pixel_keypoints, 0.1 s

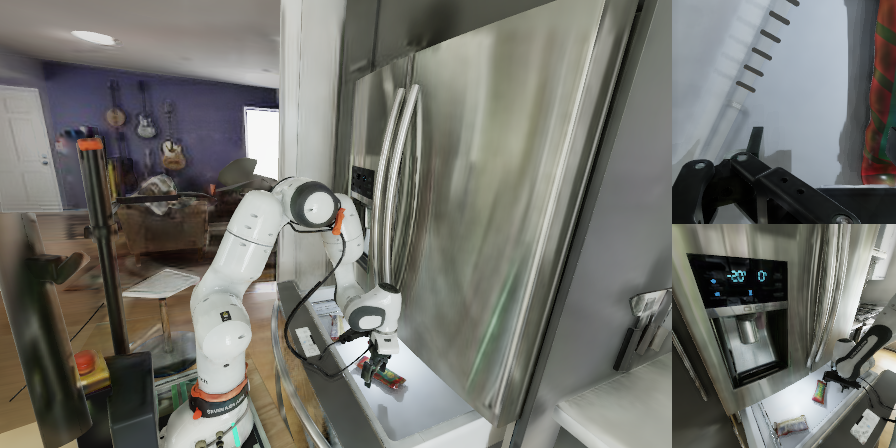R 130 522 964, -9 95 29, 64 -17 75, 87. Camera 600, 7 -96 -26

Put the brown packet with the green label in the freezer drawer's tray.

R539677534530732538544707526
